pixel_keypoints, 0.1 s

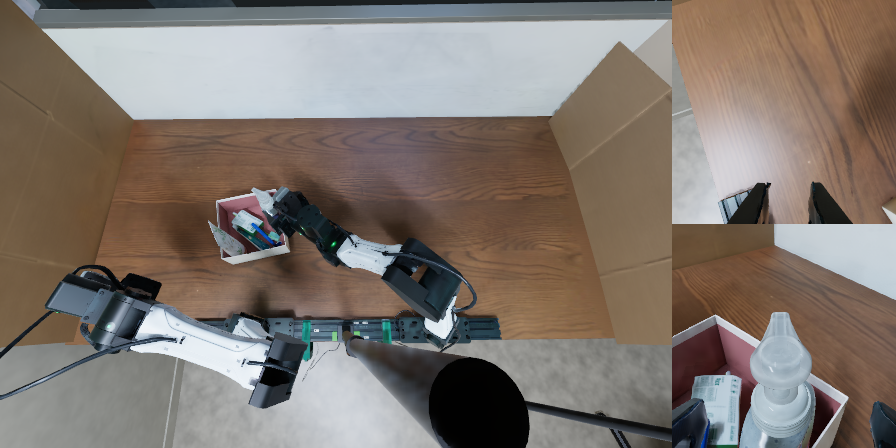R -170 -56 799, -76 -48 44, 62 -74 25, 70. L -440 160 622, -53 9 84, 32 -90 30, 19. Camera 907, 0 -32 -95

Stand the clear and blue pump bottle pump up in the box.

R478502483436488486461452488 L297621500307594502295624498
